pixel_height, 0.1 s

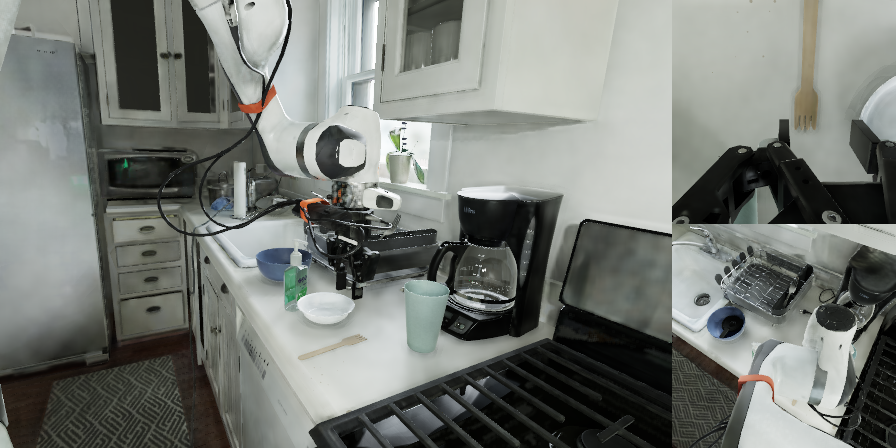R 36 287 699, -1 100 -1, -58 0 82, 49. Camera 408, 1 22 98, 100 -4 0

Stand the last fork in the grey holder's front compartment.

R354304084500500500500
